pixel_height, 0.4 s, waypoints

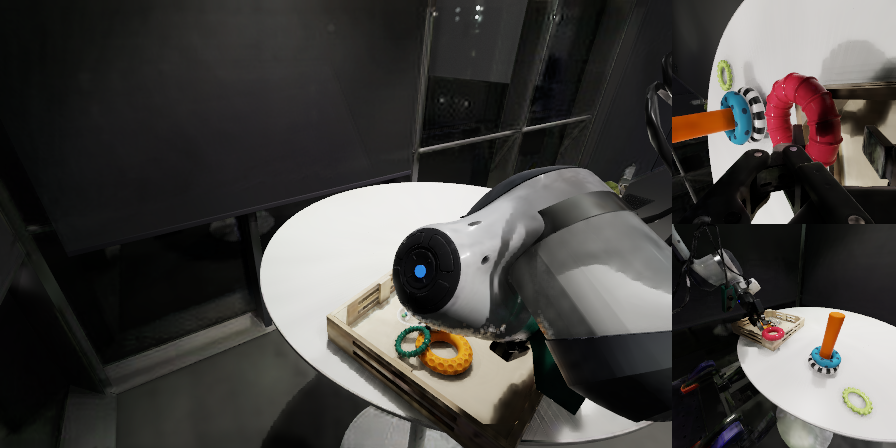R 296 361 354, 68 60 42, -50 80 -32, 48. Camera 444, -2 47 88, 100 4 0

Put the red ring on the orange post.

R541315074510500486501
